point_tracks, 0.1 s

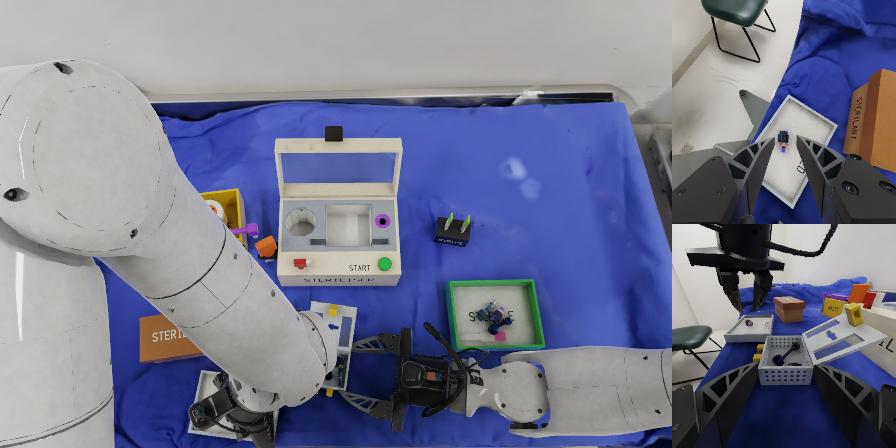R 22 232 772, -95 -4 31, 16 -92 37, 60. L -152 273 717, -37 52 77, -47 -82 33, 37. Camera 825, 0 -37 -93
0: (426.7, 381.9, 0.735)
1: (346.1, 398.1, 0.758)
2: (353.5, 345.9, 0.787)
10: (251.2, 389.9, 0.625)
11: (224.1, 392.7, 0.727)
12: (239.5, 429.4, 0.708)

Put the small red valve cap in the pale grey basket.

0: (426.8, 381.9, 0.735)
1: (348.1, 384.4, 0.765)
2: (351.7, 358.9, 0.780)
10: (247.0, 394.6, 0.633)
11: (226.0, 397.8, 0.737)
12: (239.4, 429.0, 0.721)
